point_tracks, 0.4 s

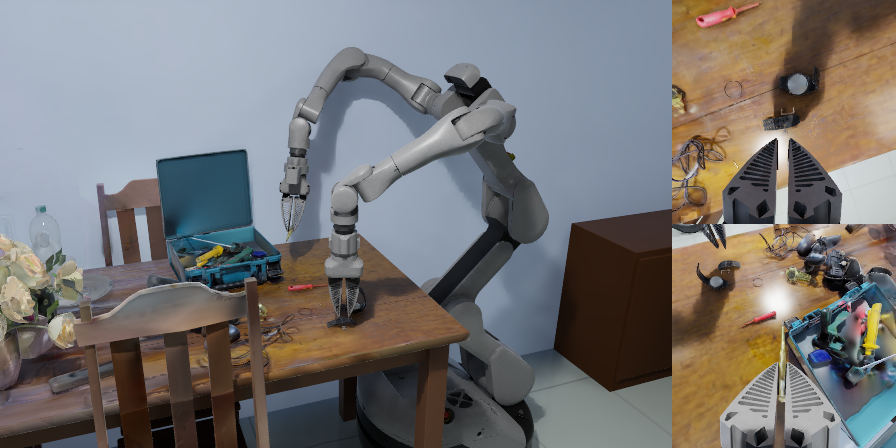R -153 13 2000, -10 99 5, -99 -10 6, 11. L 22 240 1639, 0 94 35, 100 1 -1, 18. Camera 850, 0 -94 -34
0: (294.1, 192.6, 1.993)
1: (295.3, 228.4, 1.999)
2: (286.2, 227.5, 2.001)
10: (344.1, 271.5, 1.596)
11: (350.7, 310.8, 1.638)
12: (337.0, 310.7, 1.639)

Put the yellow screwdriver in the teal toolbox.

0: (282.6, 192.7, 2.004)
1: (278.1, 227.9, 2.011)
2: (273.0, 226.5, 2.018)
10: (344.0, 271.5, 1.596)
11: (350.8, 310.8, 1.638)
12: (336.6, 310.7, 1.639)
